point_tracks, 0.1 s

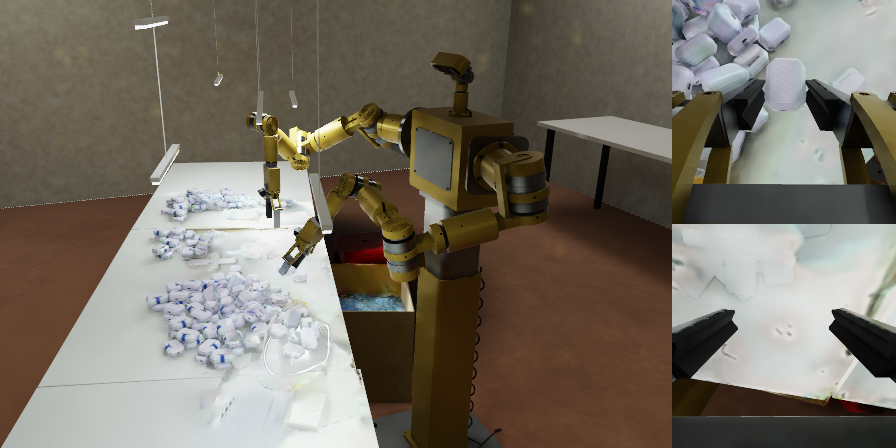R -234 0 2268, -1 93 36, -36 -34 87, 91. L -145 136 1875, -47 66 59, 58 -28 76, 42. Camera 851, 0 -94 -34
0: (272.2, 193.4, 2.225)
1: (277.3, 229.3, 2.220)
2: (269.2, 219.1, 2.316)
10: (305.8, 243.3, 1.804)
11: (295.2, 264.9, 1.899)
12: (282.2, 271.6, 1.852)

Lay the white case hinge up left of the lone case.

0: (272.5, 193.3, 2.227)
1: (277.6, 229.2, 2.222)
2: (269.3, 219.0, 2.319)
10: (305.8, 243.5, 1.804)
11: (290.8, 267.3, 1.883)
12: (286.7, 269.5, 1.867)
